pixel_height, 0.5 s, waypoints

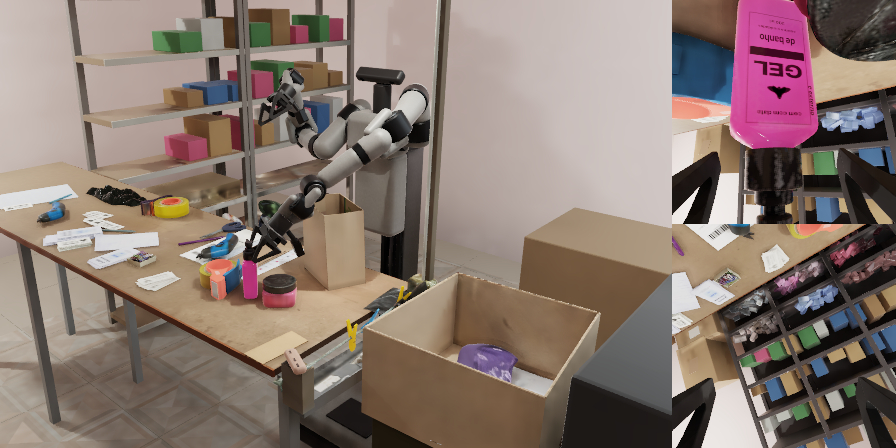R -222 380 2021, -50 63 -59, 47 -38 -80, 90. L -227 674 1606, -66 71 -22, 31 0 -95, 73. Camera 800, 0 34 94, 100 0 0

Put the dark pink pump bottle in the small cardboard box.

L251255121500500501472
